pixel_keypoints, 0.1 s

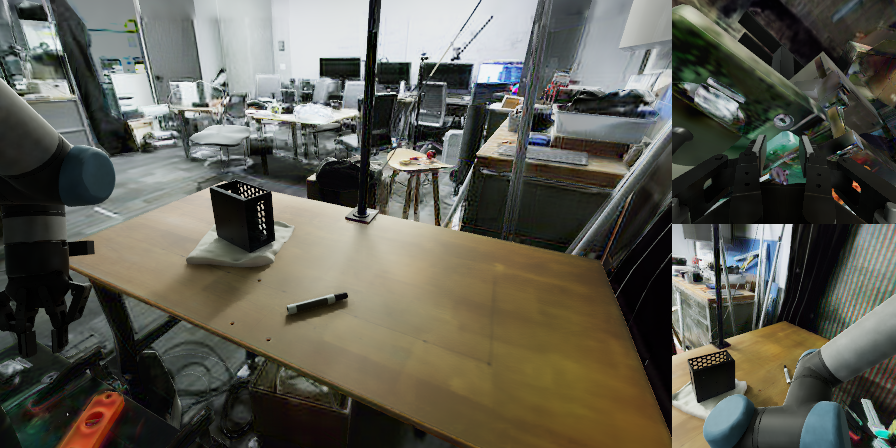R -455 184 519, 10 99 -4, 97 -9 22, 31. Camera 425, 1 -90 -44

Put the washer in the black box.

R206586495193706495228698493
